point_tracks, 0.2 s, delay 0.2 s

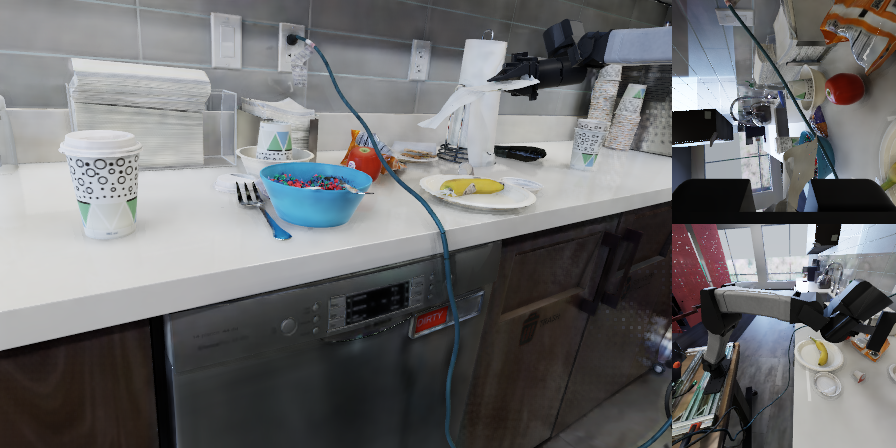R 304 -272 838, -99 14 -1, 13 93 35, 8. Camera 234, 8 -93 -35
0: (555.2, 74.7, 0.838)
1: (493.8, 75.7, 0.833)
2: (493.8, 90.6, 0.842)

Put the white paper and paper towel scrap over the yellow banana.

0: (545.8, 110.6, 0.863)
1: (486.3, 112.6, 0.857)
2: (486.2, 122.8, 0.864)
